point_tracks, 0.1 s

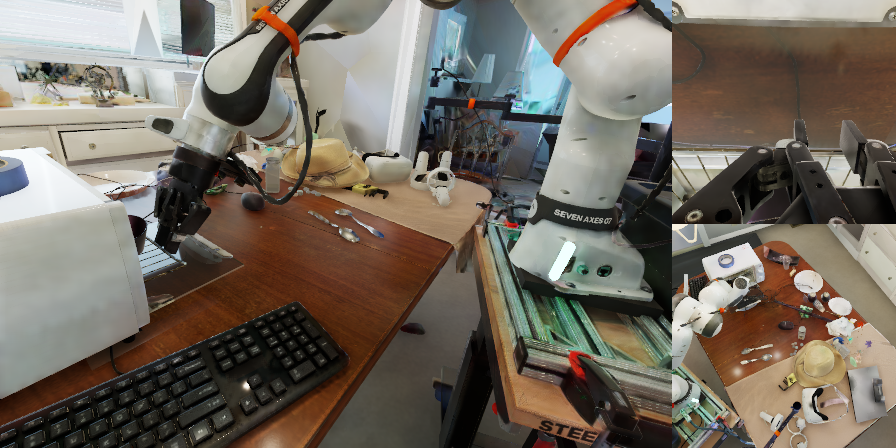R -294 33 563, -36 93 3, 77 32 -55, 31. Camera 356, 8 -91 -42
0: (190.8, 178.5, 0.560)
1: (159.4, 238.1, 0.577)
2: (173.8, 248.5, 0.549)

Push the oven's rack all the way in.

0: (159.7, 187.5, 0.528)
1: (126.7, 250.0, 0.545)
2: (139.8, 261.9, 0.516)
